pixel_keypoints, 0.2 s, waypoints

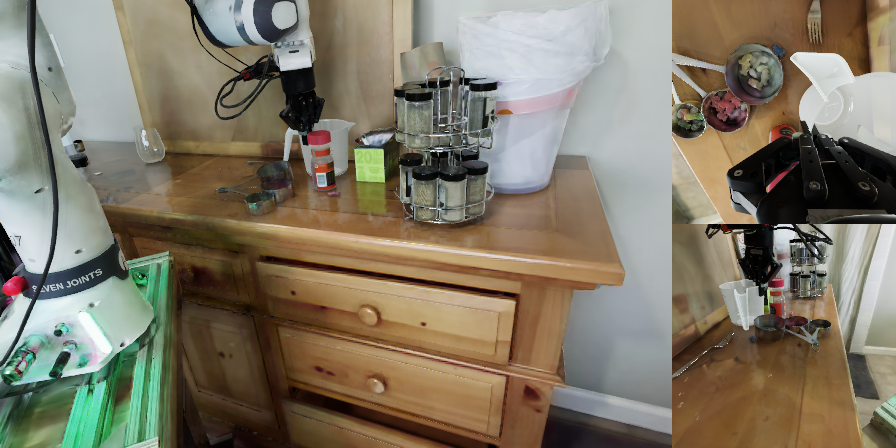R -66 -199 948, 13 84 52, 61 -48 63, 4. Camera 350, -9 -89 -45

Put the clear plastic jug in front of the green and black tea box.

R464300504469380506475374505
